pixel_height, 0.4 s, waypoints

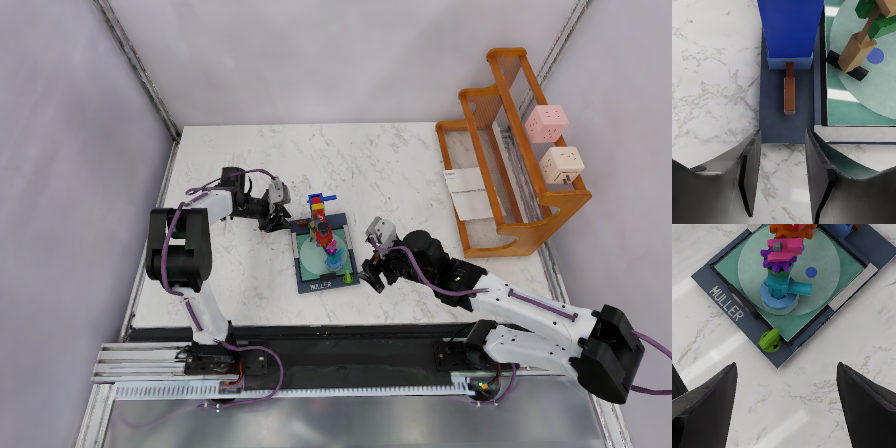R 70 815 362, -73 49 48, 55 1 83, 69. L -146 898 533, 85 51 16, 17 3 -98, 30. Camera 953, -1 87 50, 100 1 0

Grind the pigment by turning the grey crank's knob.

R367261141502498501501 L289220055498501500499
